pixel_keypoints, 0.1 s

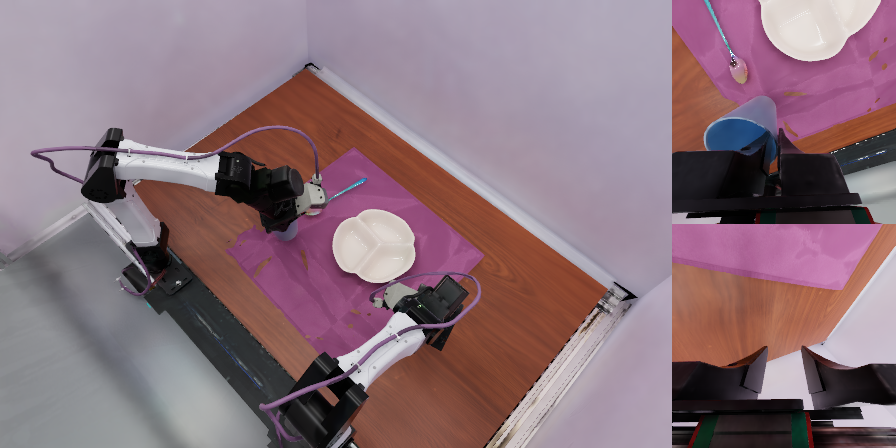R 244 214 1136, 26 10 96, 44 -90 -3, 52. L -121 2 1226, 42 29 86, 25 88 -41, 6. Camera 1192, 0 -51 -86

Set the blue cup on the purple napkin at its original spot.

R608654500602670500619622500 L425485513453524508449494518
